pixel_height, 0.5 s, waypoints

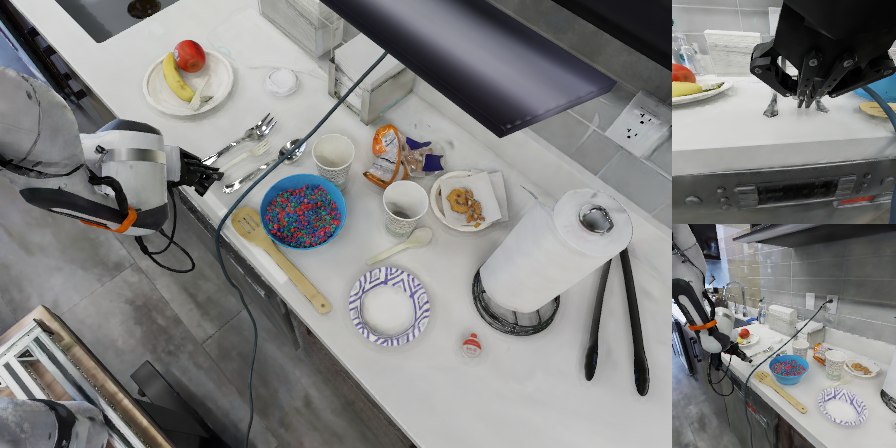R -265 854 553, 51 77 39, 61 1 -79, 10. Camera 876, 0 89 45, 100 0 0

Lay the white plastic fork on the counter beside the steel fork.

R217175022500500500490
